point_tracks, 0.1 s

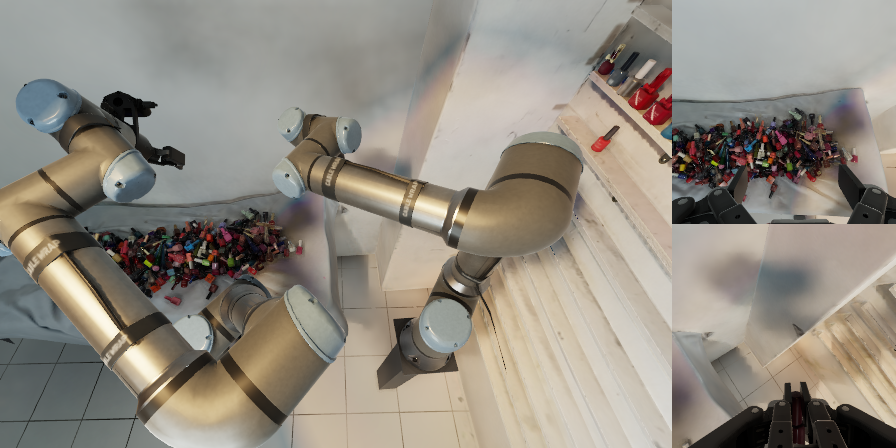R 51 -146 930, 50 29 82, 78 27 -57, 12. L -430 -144 728, -5 9 99, 100 -2 5, 87. Camera 1145, 0 -57 -82
0: (332.8, 160.5, 0.832)
1: (348.0, 177.2, 0.940)
2: (356.1, 179.0, 0.921)
10: (132.2, 149.6, 0.608)
11: (185.4, 166.0, 0.730)
12: (140.9, 166.3, 0.725)

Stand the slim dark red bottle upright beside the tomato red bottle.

0: (354.1, 146.5, 0.760)
1: (375.4, 163.0, 0.856)
2: (380.7, 164.6, 0.843)
